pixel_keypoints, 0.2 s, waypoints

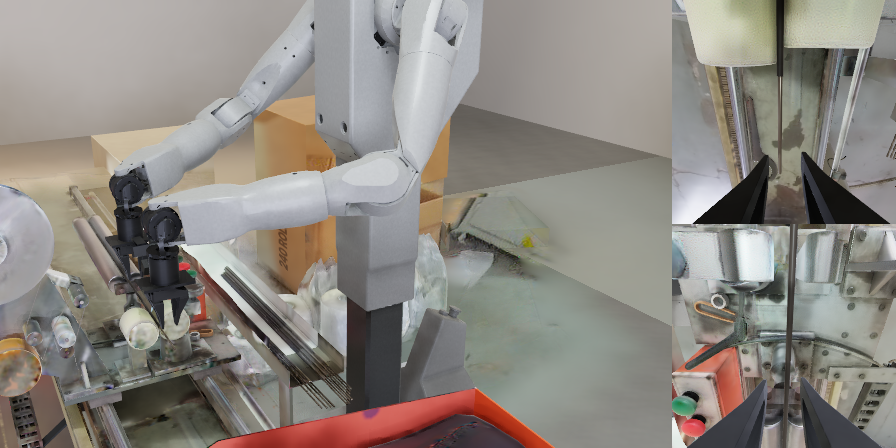R -466 114 1664, 0 94 34, -87 17 -47, 27. L -335 195 1440, 0 94 34, 87 -17 47, 26. Base. Camera 965, 0 -94 -34

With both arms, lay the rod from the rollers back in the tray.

R292506504309573506286581504 L328566501346645502321653500 B500500500
